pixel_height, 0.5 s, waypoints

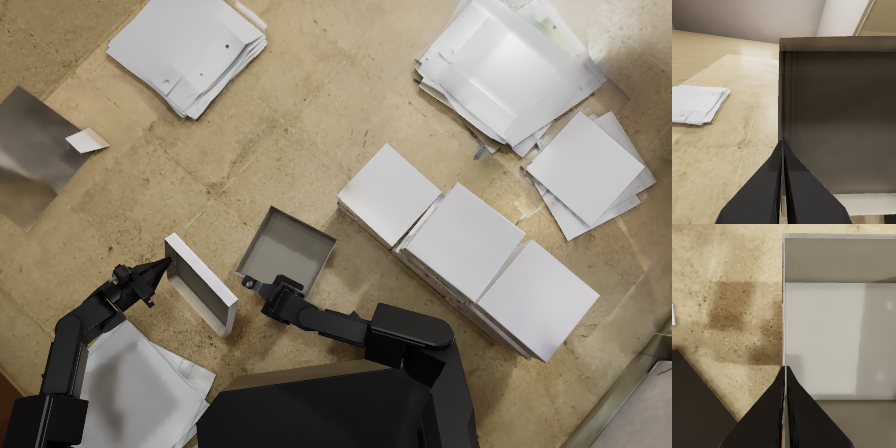R -153 1255 -7, -29 94 16, 46 -1 89, 2. L -377 1087 62, 69 31 66, 71 -12 -69, 2. Camera 1416, 0 99 13, 100 0 0

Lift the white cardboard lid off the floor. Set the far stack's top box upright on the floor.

R272304101499499498499 L158262354507496486499
